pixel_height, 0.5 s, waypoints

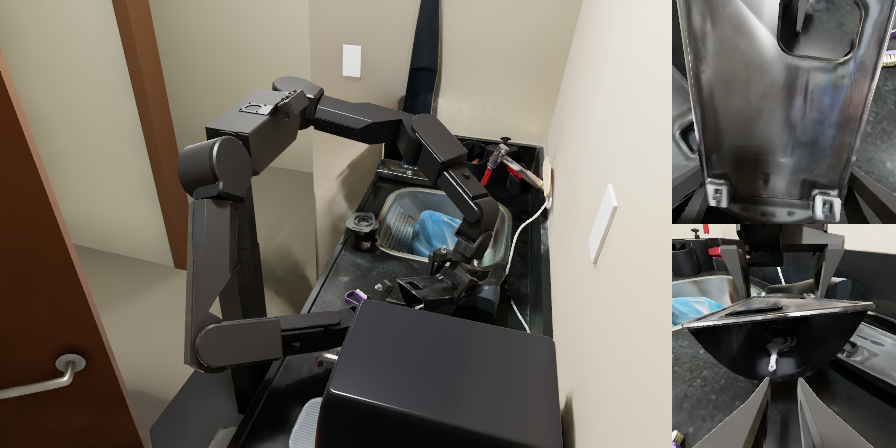R 171 868 892, 83 21 51, 52 0 -85, 21. L 277 857 960, -41 87 -28, -55 0 83, 92. Base. Camera 959, 0 56 83, 100 0 0

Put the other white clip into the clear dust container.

R396314093500500500501 L444289102500500500490
